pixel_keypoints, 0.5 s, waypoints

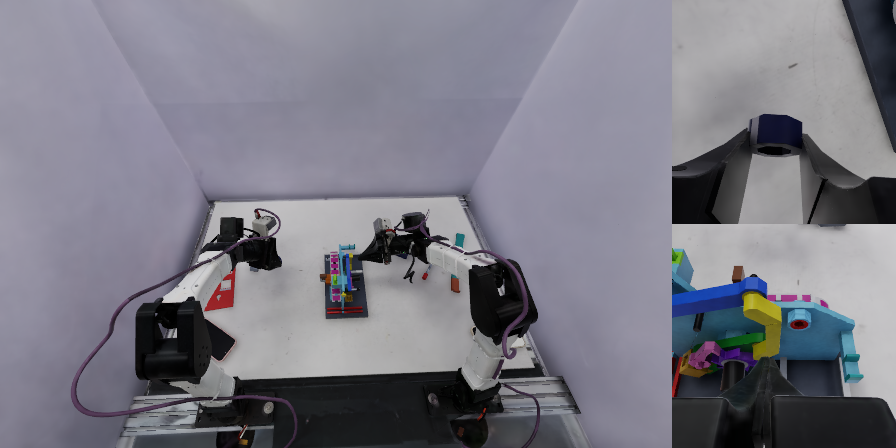R 81 105 844, -98 16 13, -5 -78 63, 0. L -202 121 867, 50 5 87, 85 15 -50, 36. Camera 878, 0 -62 -79

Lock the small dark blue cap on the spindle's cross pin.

R563540499526554500525546500 L425548573461547540456530527
